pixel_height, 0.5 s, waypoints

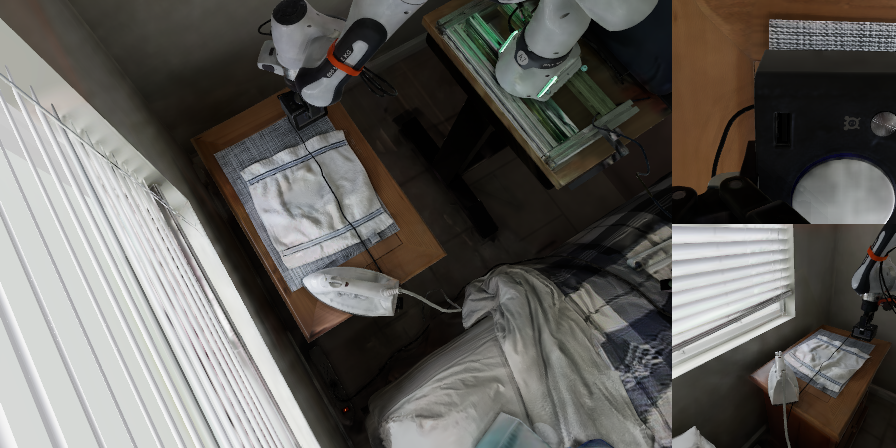R -83 1055 610, 2 100 -1, 53 -2 -85, 77. Camera 1144, 0 97 26, 100 0 0

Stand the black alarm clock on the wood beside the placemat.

R291084063502570501461
